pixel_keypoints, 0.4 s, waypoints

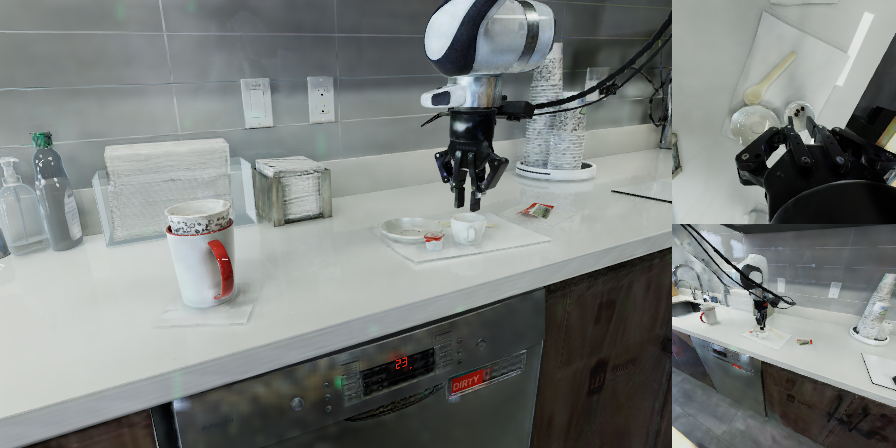R 239 -39 773, 4 95 32, 63 22 -75, 29. Camera 286, -4 -95 -30

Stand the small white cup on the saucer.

R634404512607492535656511482
